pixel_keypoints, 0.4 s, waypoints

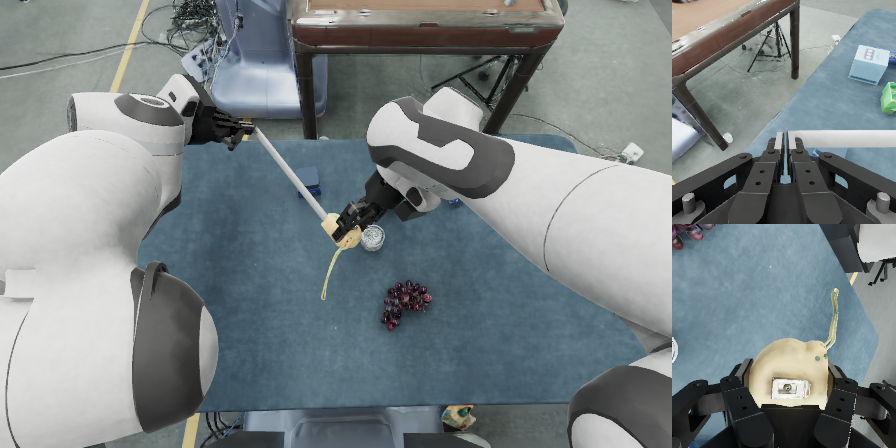R 26 17 740, -53 65 54, -61 15 -78, 61. L -202 -214 801, 60 -17 78, 60 74 -30, 3. Camera 871, 0 -41 -91

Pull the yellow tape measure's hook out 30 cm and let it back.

R547452500518510480507515522 L356341510406350510402343508
